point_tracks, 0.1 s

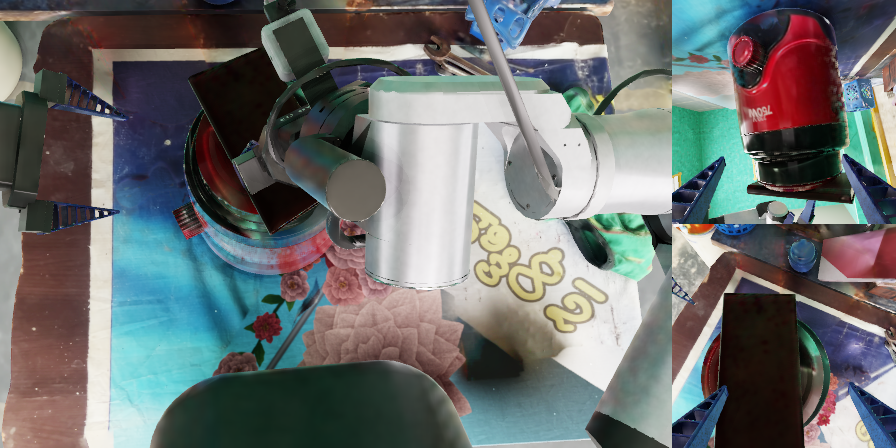R -32 -100 691, -33 -30 89, 87 -46 17, 103. L -245 -66 785, 79 11 60, 6 -99 10, 103. Camera 977, 8 -21 -98
0: (345.3, 146.0, 0.584)
1: (246.0, 149.0, 0.680)
2: (357.8, 93.1, 0.701)
10: (-3.4, 144.5, 0.713)
11: (119.2, 109.4, 0.792)
12: (108.4, 219.6, 0.779)

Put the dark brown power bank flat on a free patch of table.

0: (338.6, 148.1, 0.583)
1: (240.2, 150.8, 0.680)
2: (352.4, 94.8, 0.700)
10: (-1.2, 144.0, 0.714)
11: (120.9, 108.3, 0.792)
12: (111.8, 218.3, 0.777)
